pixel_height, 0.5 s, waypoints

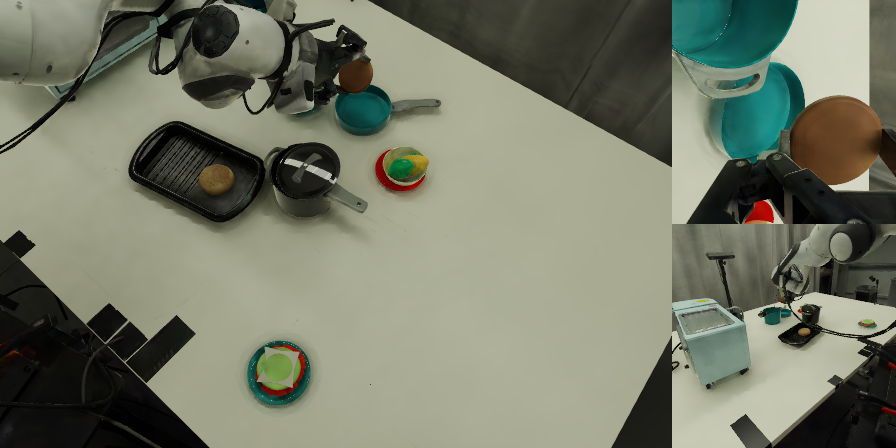R 25 723 672, 54 71 44, 55 -70 45, 67. Camera 845, -1 89 45, 100 1 0

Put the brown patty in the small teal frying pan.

R359084094499500500459
